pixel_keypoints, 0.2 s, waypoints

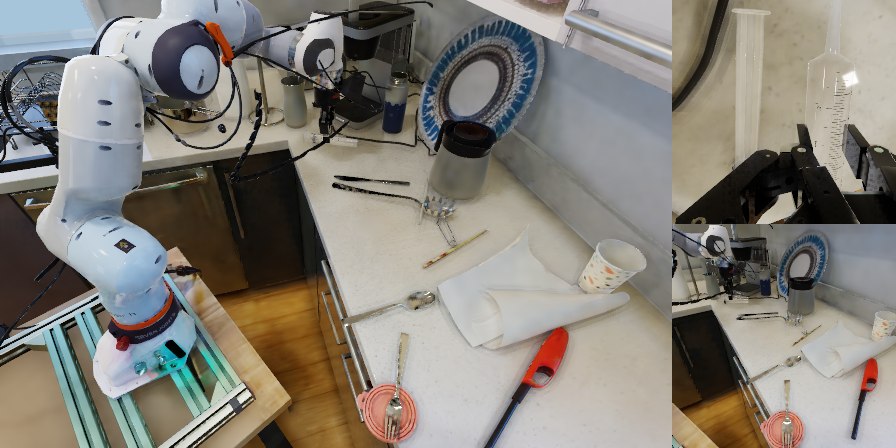R -26 -275 1109, 0 71 70, -17 69 -70, 30. Camera 658, 0 -71 -71

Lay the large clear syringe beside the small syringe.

R490317505492369496490374514
